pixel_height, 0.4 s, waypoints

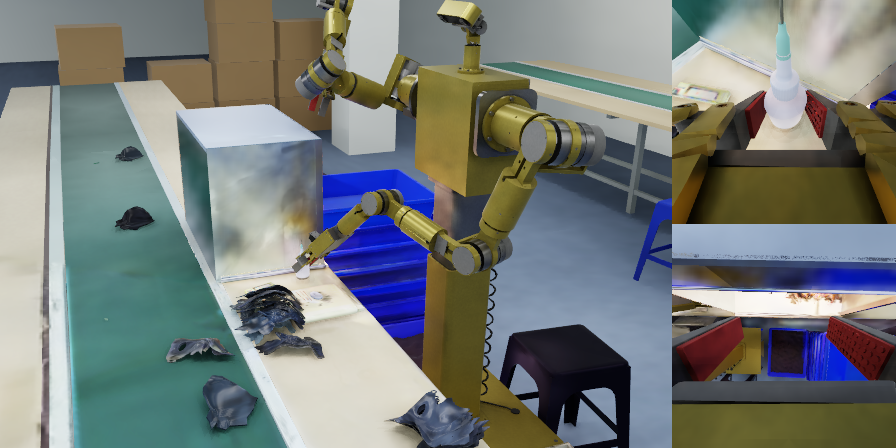R -65 458 2290, -29 95 -12, -37 1 93, 83. L -97 833 1932, -55 70 46, 64 -1 77, 42. Camera 870, 0 34 94, 100 0 0

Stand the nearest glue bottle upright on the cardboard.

L312256087499501501458
